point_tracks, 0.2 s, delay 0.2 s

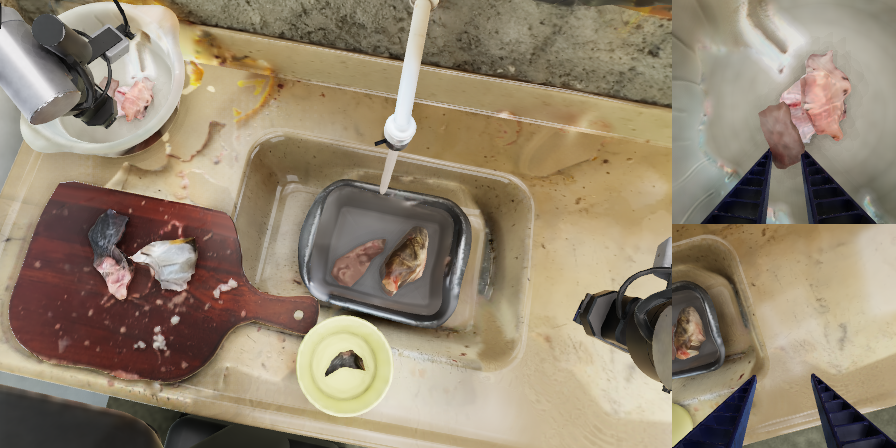R 339 128 674, 11 4 99, 90 42 -11, 57. L -395 -199 891, -9 -9 99, 75 65 13, 30. Camera 962, 1 -26 -97
0: (651.2, 343.7, 0.555)
1: (576.7, 312.7, 0.679)
2: (635.4, 339.6, 0.670)
10: (68.6, 93.2, 0.772)
11: (109.7, 114.4, 0.895)
12: (85.7, 94.0, 0.888)

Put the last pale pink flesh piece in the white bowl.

0: (651.3, 343.8, 0.555)
1: (576.6, 312.8, 0.679)
2: (635.6, 339.7, 0.670)
10: (69.9, 93.2, 0.773)
11: (113.2, 116.8, 0.896)
12: (83.3, 91.3, 0.888)
